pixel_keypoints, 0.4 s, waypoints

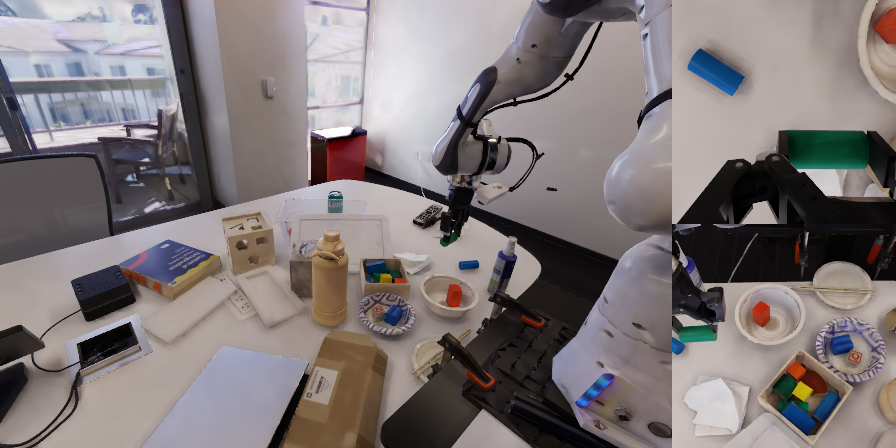R 353 40 994, -3 91 41, -72 26 -64, 58. Camera 647, 2 -88 -48

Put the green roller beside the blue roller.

R626478622628529580619531621
